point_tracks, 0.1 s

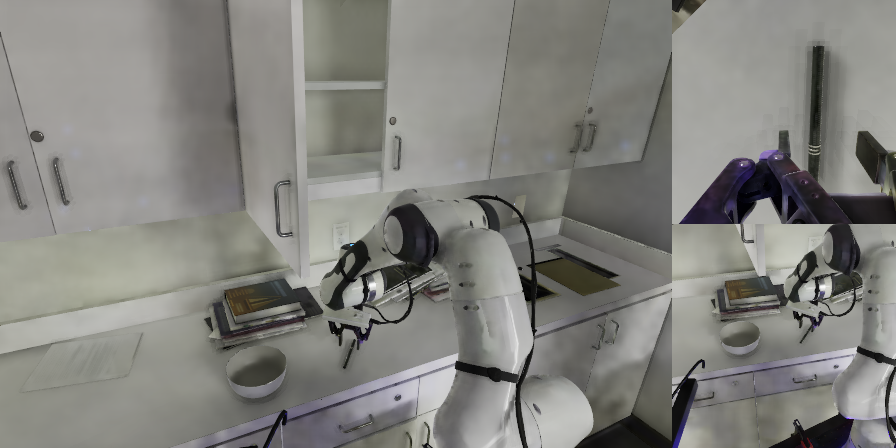R 43 381 1236, -1 93 37, -96 -11 26, 55. Camera 837, 0 -93 -36
0: (350.5, 312.3, 1.192)
1: (361.1, 346.6, 1.226)
2: (338.3, 342.0, 1.246)

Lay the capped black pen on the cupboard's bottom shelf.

0: (349.9, 315.4, 1.191)
1: (357.6, 349.0, 1.229)
2: (340.8, 345.7, 1.243)
